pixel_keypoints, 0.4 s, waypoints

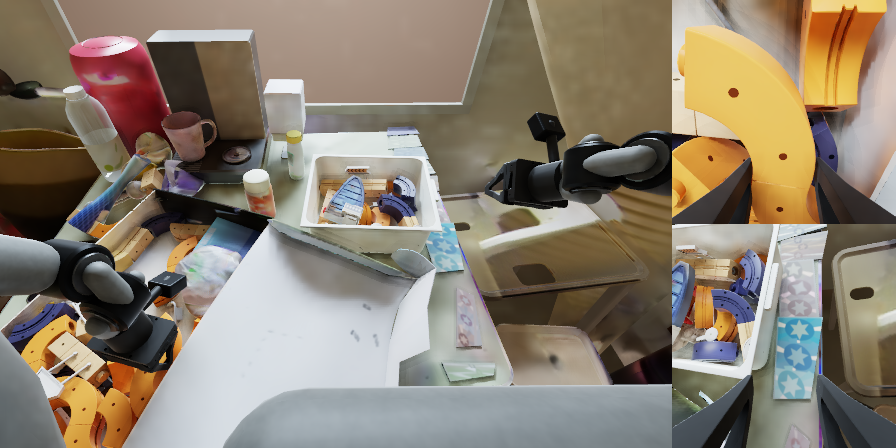R 296 -60 598, -25 3 97, 96 10 25, 40. L -291 220 538, 0 71 71, 97 17 -18, 37. Base. Camera 608, 1 -70 -71

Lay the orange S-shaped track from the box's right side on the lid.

R723435500648447499678454501 L287647501333707503308696500
